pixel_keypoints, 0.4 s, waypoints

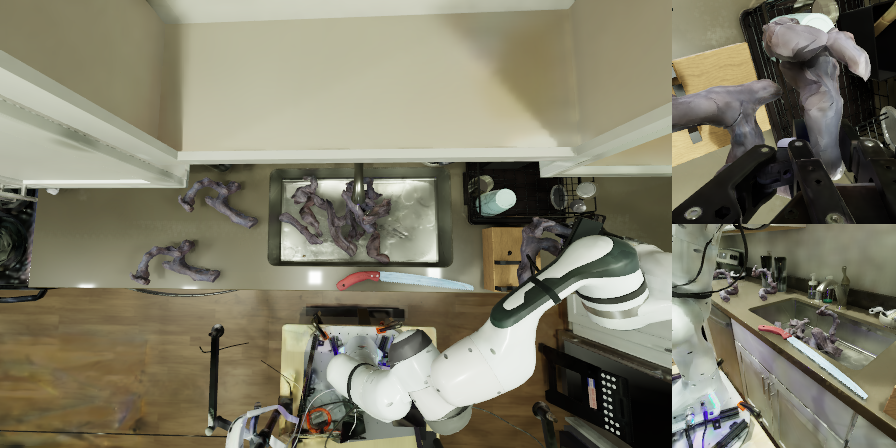R 606 17 779, 7 -29 96, 21 -93 -30, 26. Camera 1150, -6 -10 -99

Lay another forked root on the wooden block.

R766531501728512495731501504
